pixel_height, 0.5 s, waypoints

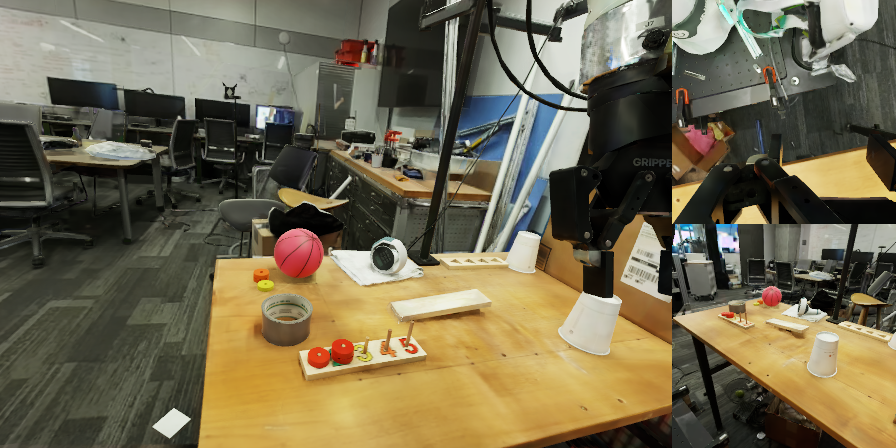R 259 108 236, 8 95 -30, -100 6 -7, 60. Camera 387, 3 32 95, 99 -11 0

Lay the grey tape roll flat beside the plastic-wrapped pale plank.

R407291195511428514480
